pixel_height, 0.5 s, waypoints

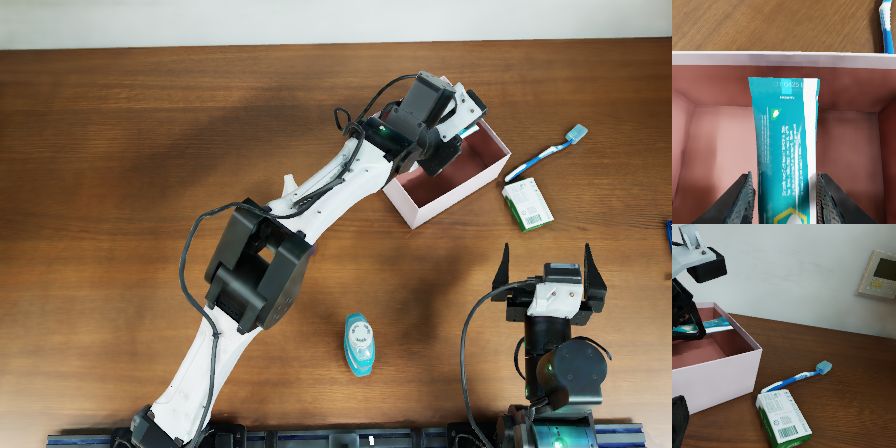R 280 727 249, 13 5 99, 96 -24 -11, 98. L 179 820 486, 53 72 46, 61 6 -79, 30. Camera 920, -1 93 37, 100 1 0

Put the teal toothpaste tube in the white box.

R546253193 L443153060496503502480
